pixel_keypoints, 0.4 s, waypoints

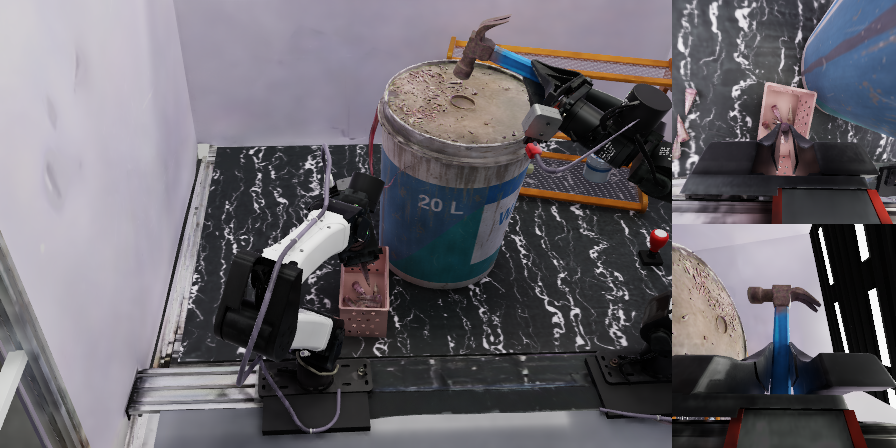R 309 -236 1072, -74 -61 28, 26 -64 -72, 25. L 48 66 1302, 8 14 99, 97 -24 -5, 14. Camera 997, 0 -76 -65

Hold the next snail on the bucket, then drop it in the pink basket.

R758342500692285492697270508 L522552511537555510512565510
